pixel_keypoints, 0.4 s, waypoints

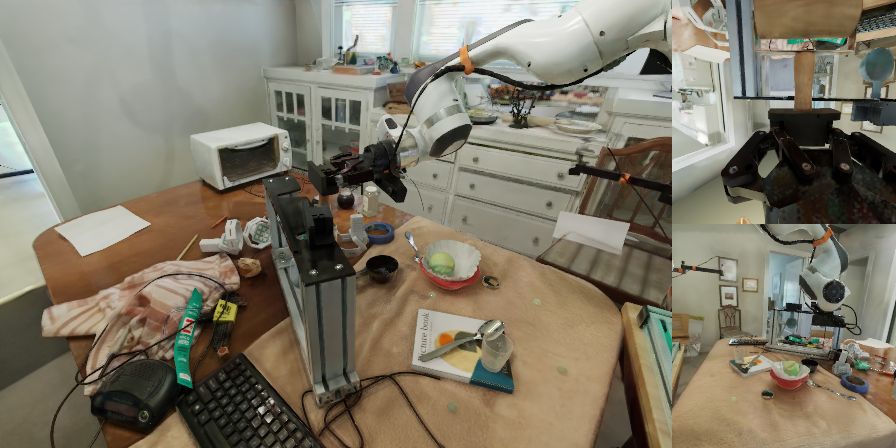R -28 -107 727, -93 32 -20, 34 47 -81, 55. Camera 573, -1 -86 -51

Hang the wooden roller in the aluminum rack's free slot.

R515411489464430466468438510
